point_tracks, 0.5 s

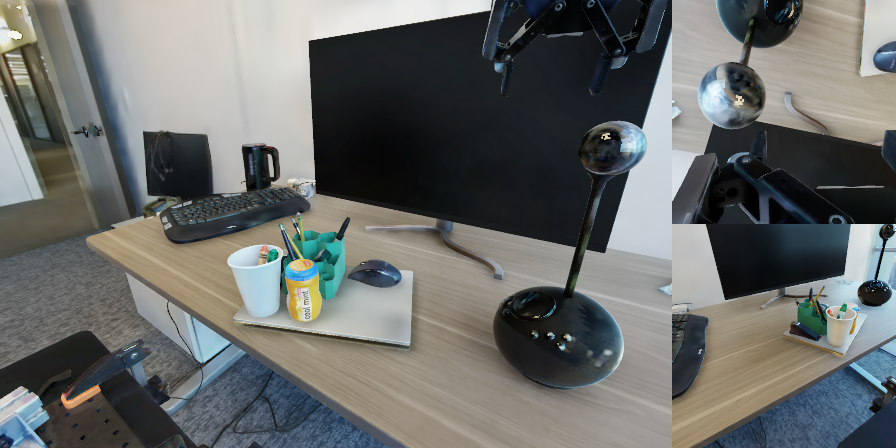R 243 -151 377, 15 74 66, -93 -12 35, 86. Camera 383, -3 -93 -37
0: (583.0, -38.7, 0.298)
1: (602.9, 92.4, 0.358)
2: (496.2, 94.0, 0.396)

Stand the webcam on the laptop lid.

0: (657.6, -44.3, 0.270)
1: (667.4, 94.1, 0.334)
2: (546.4, 96.9, 0.374)
